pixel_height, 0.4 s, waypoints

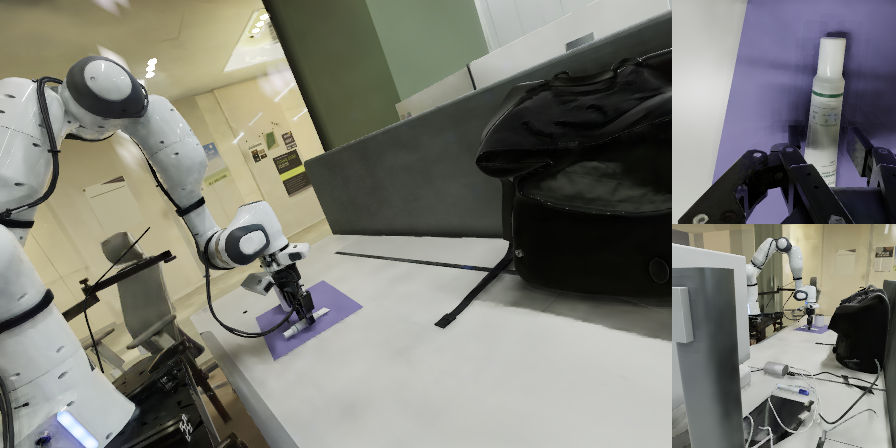R -250 395 845, 0 100 1, -61 0 80, 43. Camera 415, -9 21 97, 92 38 0

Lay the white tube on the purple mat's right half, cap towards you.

R286270165500500500500
